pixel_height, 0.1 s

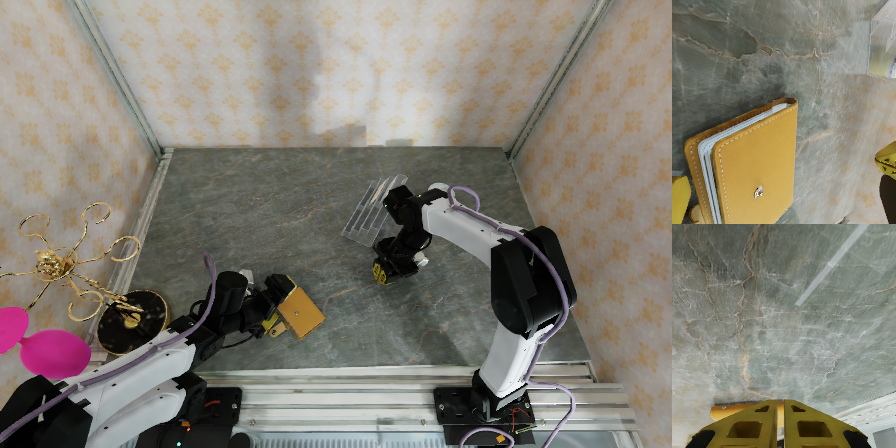R 118 766 363, -37 90 -23, 51 -2 -86, 0. L -105 780 313, 60 62 50, 46 -78 42, 91. Camera 829, 2 83 56, 100 -2 0

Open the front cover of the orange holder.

R380280063 L288298052502499500501
